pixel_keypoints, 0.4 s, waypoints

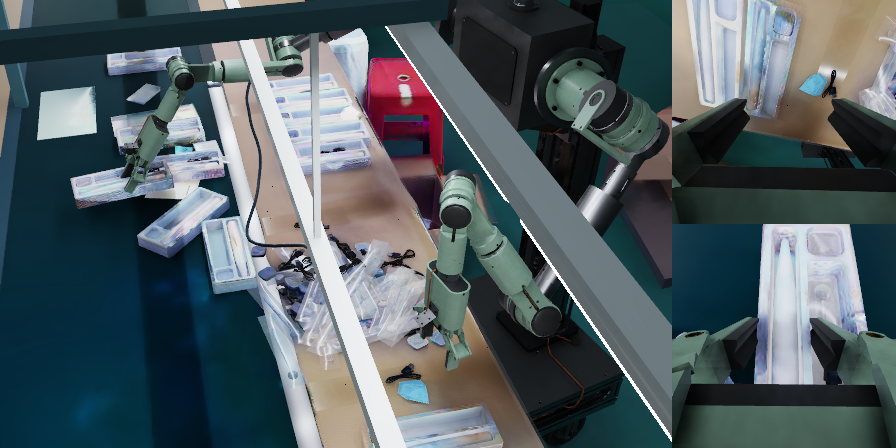R -566 -113 2267, -52 78 34, -36 -57 74, 50. L 196 245 1600, -2 79 61, -45 -55 70, 75. Base. Head -15 54. Camera 1363, 0 -80 -61

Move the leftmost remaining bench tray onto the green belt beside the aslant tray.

R313385499293442505292434492 L608622501589667501615715501 B508500506 E500499
